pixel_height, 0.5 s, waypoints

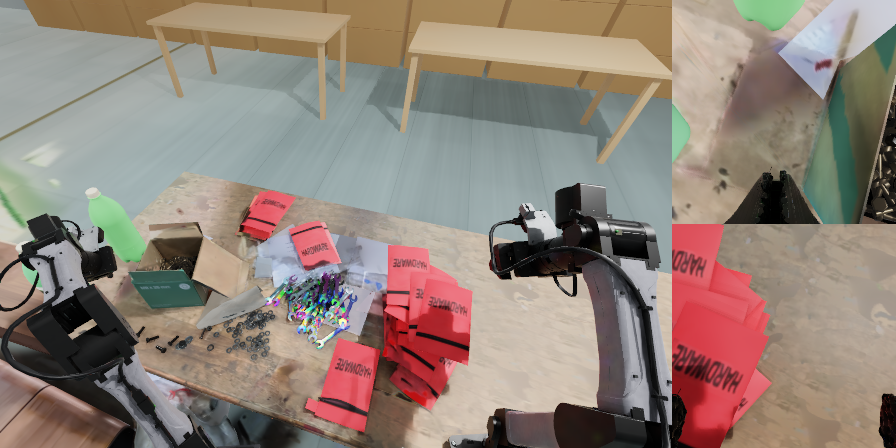R 375 544 415, -4 87 49, 100 1 6, 94. L -601 703 521, -13 86 49, 93 -7 37, 7. Camera 867, 0 71 70, 100 0 0

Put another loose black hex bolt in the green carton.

R515265323 L120245203505461491493
